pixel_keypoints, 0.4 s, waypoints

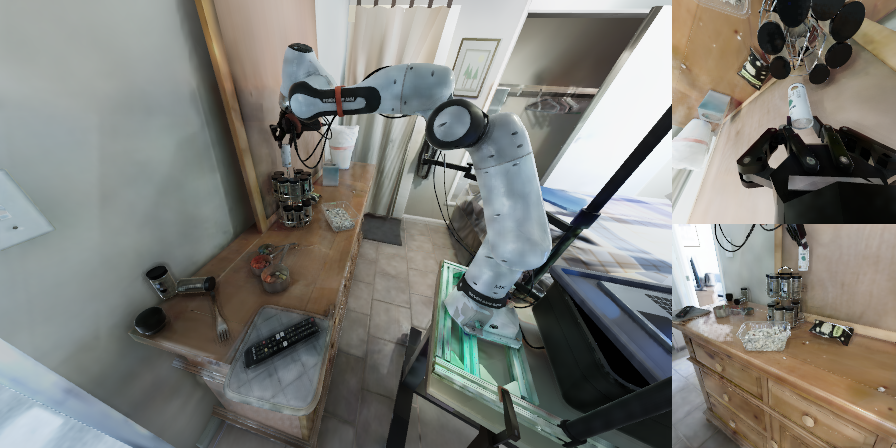R -214 -335 830, -34 47 82, -82 28 -50, 40. Camera 801, 4 -84 -54

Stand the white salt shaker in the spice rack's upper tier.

R455360518453395504449396528
